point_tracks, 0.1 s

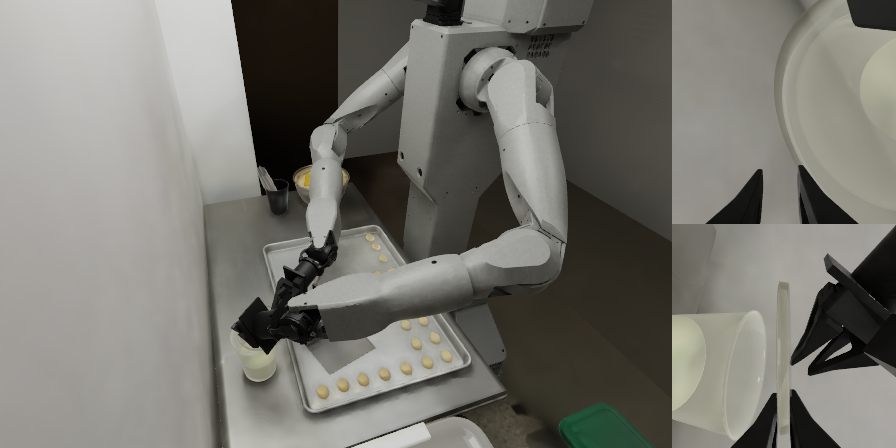R -146 205 930, -52 61 -60, -5 -72 -69, 7. L -218 237 867, -73 26 64, 52 81 26, 22. Camera 883, 0 -82 -58
0: (303.7, 274.6, 1.002)
1: (276.5, 311.9, 0.940)
2: (274.7, 305.5, 0.921)
10: (272.3, 323.9, 0.790)
11: (244.6, 335.7, 0.872)
12: (233.9, 322.1, 0.861)

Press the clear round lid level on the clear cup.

0: (303.5, 275.0, 1.004)
1: (275.7, 311.3, 0.940)
2: (274.3, 306.6, 0.926)
10: (271.9, 325.2, 0.792)
11: (244.4, 337.6, 0.874)
12: (233.5, 323.7, 0.863)
